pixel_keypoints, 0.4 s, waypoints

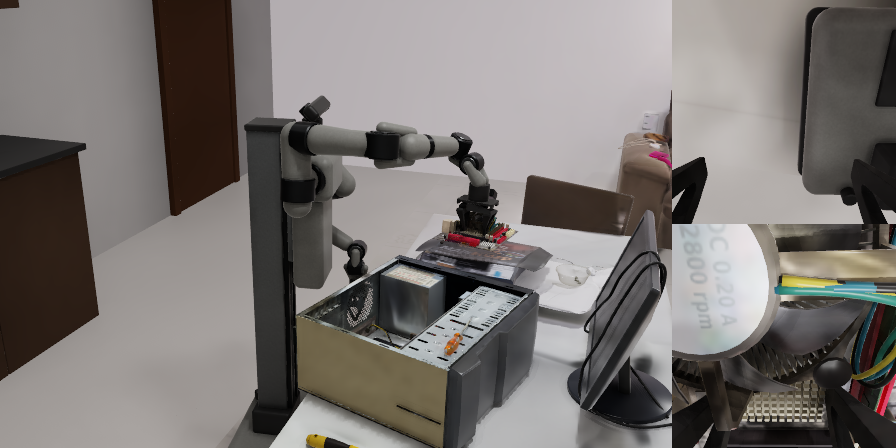R 390 18 1960, -4 96 29, 86 18 -48, 53. L 76 317 2510, 1 94 34, -19 34 -92, 89. Base. Camera 879, 0 -94 -34

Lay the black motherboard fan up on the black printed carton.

R644458516634517510644520521 L521586500518641500523621500
